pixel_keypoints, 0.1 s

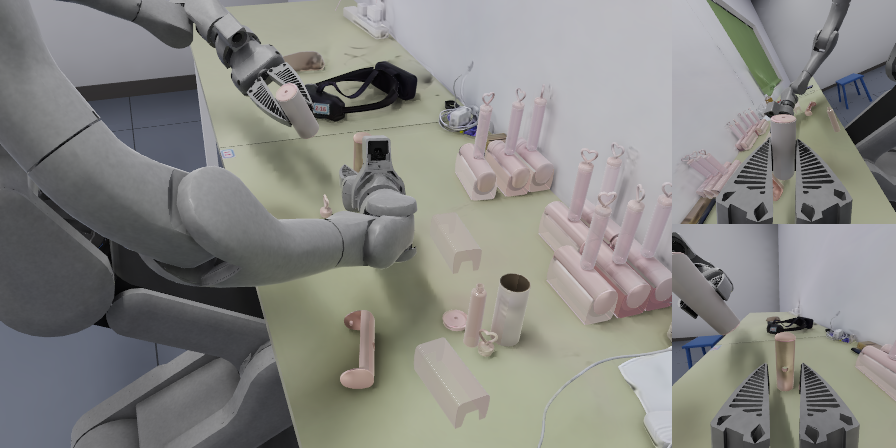R 51 -98 1223, -7 -30 95, 100 -4 7, 56. L -70 -201 1177, 57 66 -49, -78 62 -7, 41. Camera 677, 0 -82 -57

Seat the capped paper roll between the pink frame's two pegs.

R536443504506421504550419504 L426276500451343500471319500
